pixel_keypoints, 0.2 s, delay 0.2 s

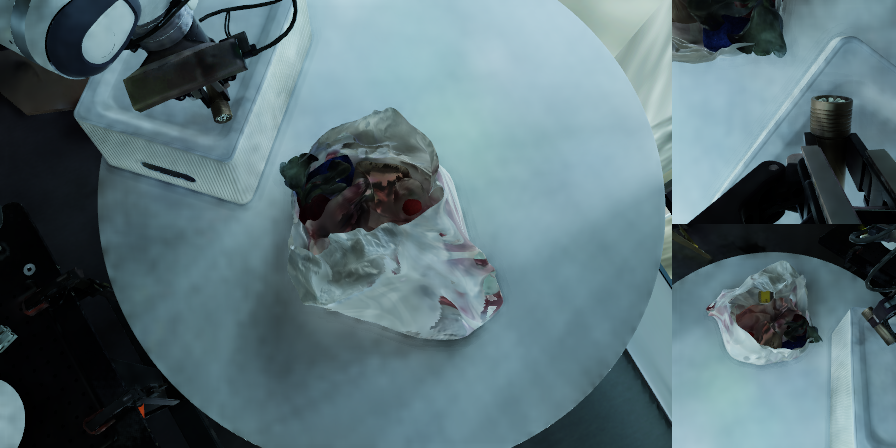R -175 -186 877, 20 32 93, -94 35 8, 25. Camera 1014, 0 -28 -96

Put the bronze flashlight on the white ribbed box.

R335177523378251522366260519
